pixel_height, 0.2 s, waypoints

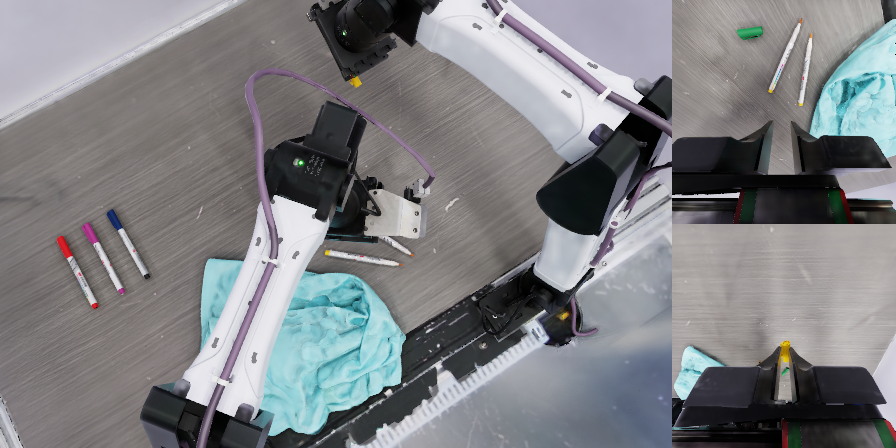R 21 577 343, -25 90 35, 84 2 55, 13. L 3 646 130, 34 94 -2, -12 2 -99, 29. Camera 752, 0 98 19, 100 0 0

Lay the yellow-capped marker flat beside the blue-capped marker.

R354056191506502502487 L373221101504546487501
